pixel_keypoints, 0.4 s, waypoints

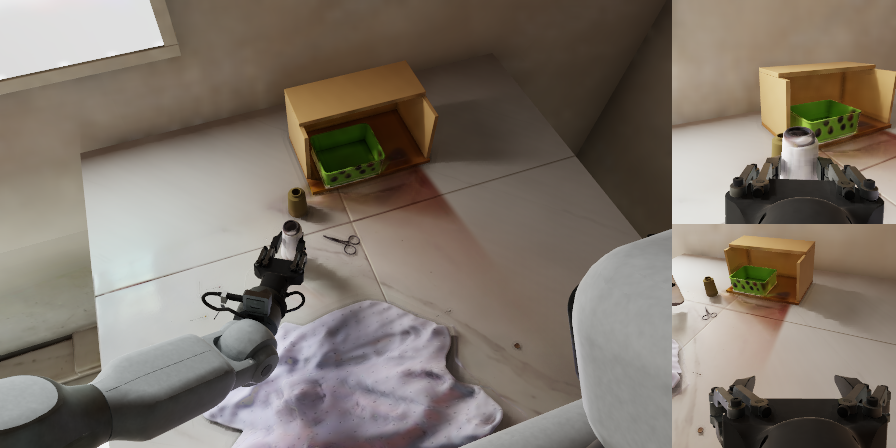R 510 46 874, -54 -17 82, 75 -54 38, 89. L -86 22 1019, 18 -65 74, 98 15 -10, 39. Camera 961, 0 -56 -83

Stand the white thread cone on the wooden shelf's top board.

R837547523744548521778498518 L442570498462506500452504496
